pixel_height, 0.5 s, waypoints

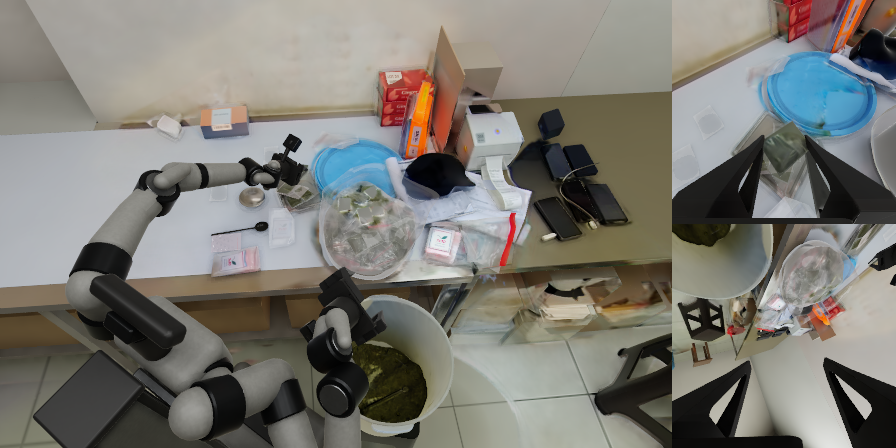R 54 753 367, 44 61 66, -58 -37 72, 89. L -120 992 932, 48 60 64, 80 1 -60, 47. Camera 1140, 0 81 58, 100 0 0

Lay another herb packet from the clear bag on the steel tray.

L298176093501499498477
